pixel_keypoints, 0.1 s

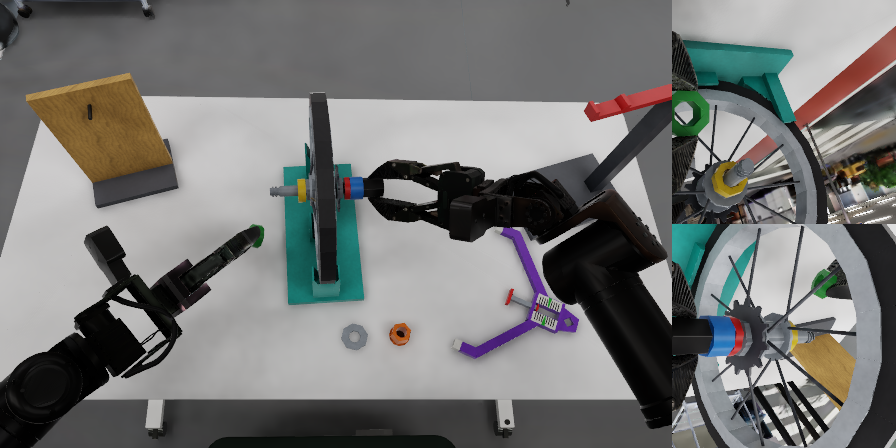R 60 -56 800, -83 -13 54, -3 -96 -28, 28. L -132 20 806, 61 -51 61, 51 -33 -79, 34. Camera 861, 3 -42 -90

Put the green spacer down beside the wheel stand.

R611458500538456495538437505 L372632478430570521422572483
